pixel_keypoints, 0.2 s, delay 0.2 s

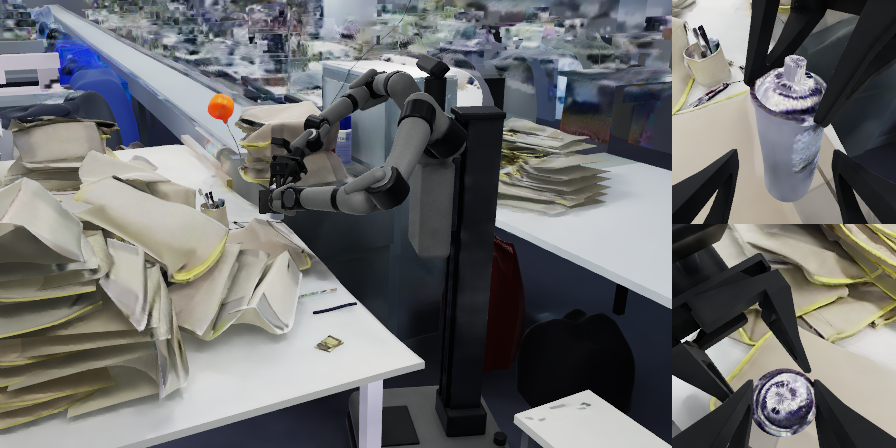R -172 -113 1966, -40 78 -47, -87 -17 46, 37. L -174 -62 1960, -15 1 99, 99 -2 15, 60. Camera 812, 0 -94 -34

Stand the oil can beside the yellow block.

R459398500449445501435441499 L444467504454469504429470505
